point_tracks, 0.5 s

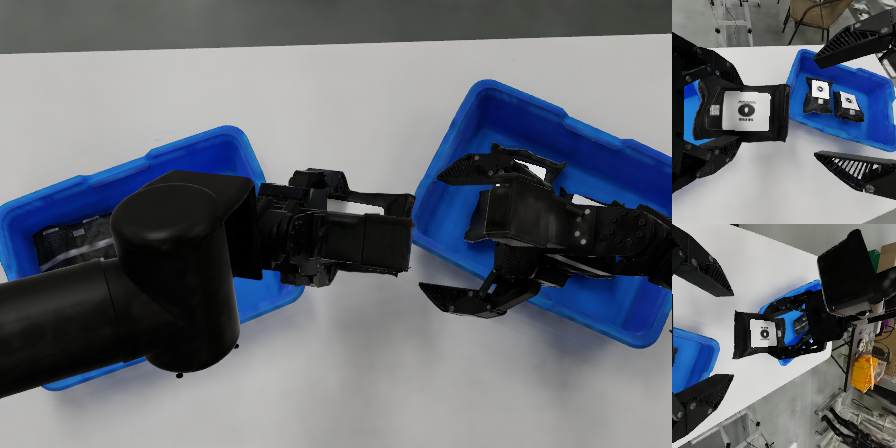R 88 8 861, -69 -4 72, 18 -98 12, 103. L -2 3 910, 31 -1 95, -12 99 5, 68. Camera 1024, 0 -34 -94
0: (524.0, 238.0, 0.775)
1: (412.5, 292.5, 0.854)
2: (433.1, 173.2, 0.869)
10: (294.6, 228.0, 0.796)
11: (329.5, 267.4, 0.912)
12: (339.1, 185.5, 0.908)

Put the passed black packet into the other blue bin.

0: (474.5, 239.3, 0.811)
1: (371.9, 293.3, 0.889)
2: (392.2, 179.5, 0.907)
10: (294.4, 228.0, 0.796)
11: (330.2, 259.7, 0.912)
12: (338.1, 192.9, 0.908)
